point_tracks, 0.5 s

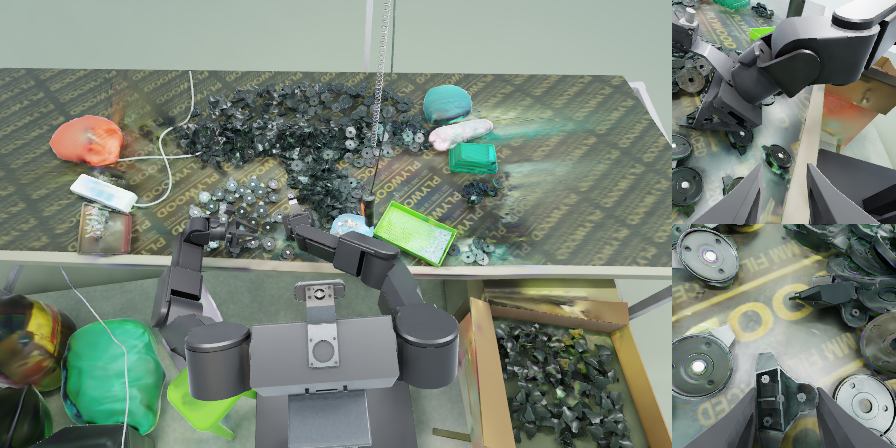R -137 -21 1460, -16 -15 98, 95 -28 11, 40. L -255 32 1301, 94 8 33, 19 68 -71, 29. Camera 1278, -2 -49 -87
0: (299.4, 223.1, 1.343)
1: (288.9, 220.5, 1.456)
2: (305.2, 215.8, 1.463)
10: (215.2, 231.2, 1.261)
11: (255.2, 239.6, 1.284)
12: (254.4, 228.9, 1.318)

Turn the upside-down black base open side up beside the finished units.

0: (299.0, 223.1, 1.342)
1: (286.3, 221.0, 1.455)
2: (306.8, 215.1, 1.463)
10: (215.1, 231.3, 1.261)
11: (255.2, 239.8, 1.283)
12: (254.3, 228.8, 1.319)
